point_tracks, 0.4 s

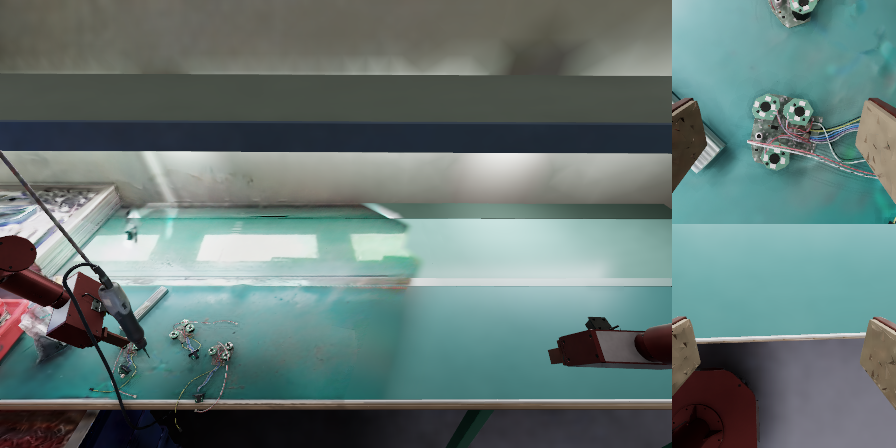R 422 231 555, 1 46 89, 100 3 -2, 74. L -487 239 731, 38 62 69, 41 56 -72, 67. Base. Camera 708, 0 -79 -61
0: (636.6, 349.2, 0.448)
1: (552.0, 356.3, 0.556)
2: (607.1, 358.2, 0.554)
10: (73.4, 305.3, 0.648)
11: (121.4, 344.4, 0.700)
12: (124.2, 314.2, 0.762)
base: (0.000, 0.000, 0.000)

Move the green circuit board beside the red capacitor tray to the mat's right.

0: (636.7, 349.1, 0.448)
1: (552.0, 356.3, 0.555)
2: (607.1, 358.2, 0.554)
10: (83.4, 311.3, 0.666)
11: (129.9, 348.1, 0.720)
12: (131.7, 318.8, 0.780)
